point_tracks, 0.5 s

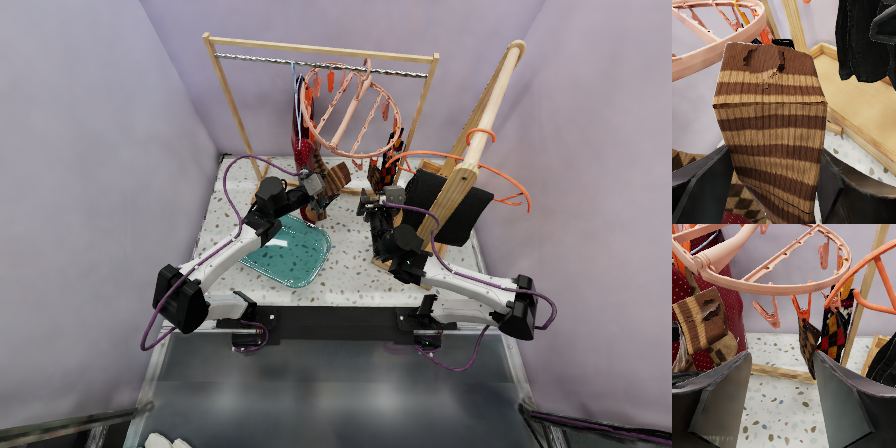R 105 -90 727, -7 -94 34, 100 -5 7, 52. L -16 -115 800, 86 -45 25, 49 86 -13, 63. Camera 973, 1 -49 -87
0: (379.6, 232.7, 0.687)
1: (361.3, 191.5, 0.725)
2: (387.1, 190.5, 0.729)
10: (295.1, 202.9, 0.770)
11: (337.5, 197.4, 0.795)
12: (324.0, 174.2, 0.805)

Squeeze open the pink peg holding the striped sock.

0: (379.0, 233.2, 0.690)
1: (360.2, 192.9, 0.731)
2: (385.9, 191.1, 0.733)
10: (276.0, 211.4, 0.711)
11: (315.4, 196.4, 0.760)
12: (306.4, 185.4, 0.767)
